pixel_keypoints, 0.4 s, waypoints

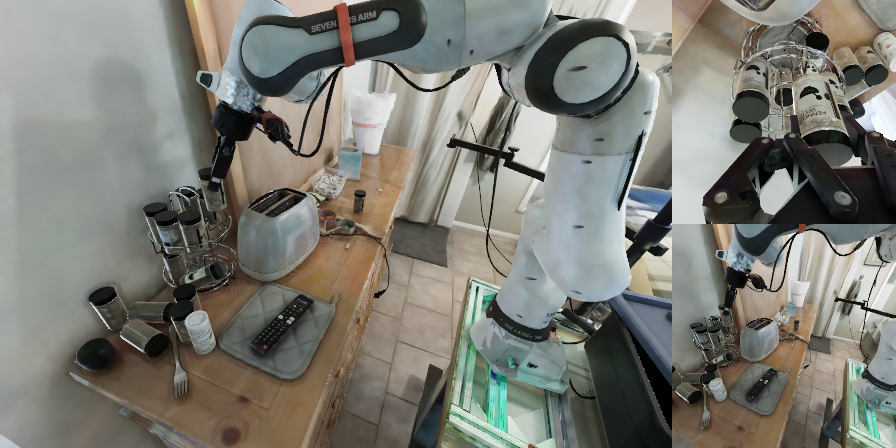R -263 -91 586, -44 81 38, 31 54 -79, 44. Camera 551, 6 -83 -55

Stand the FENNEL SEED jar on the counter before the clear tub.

R456339622437405596436411652
